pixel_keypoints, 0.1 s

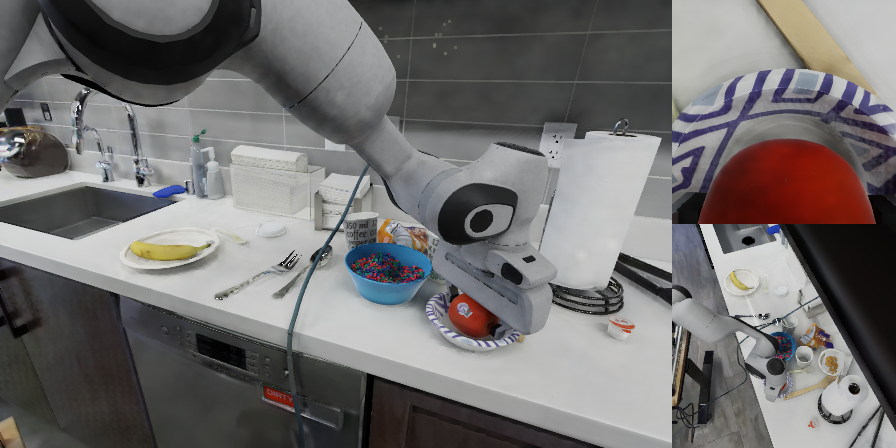R 238 153 581, -4 90 43, 47 39 -79, 78. Camera 400, 1 -92 -38

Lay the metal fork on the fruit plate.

R653544500616610500661662499
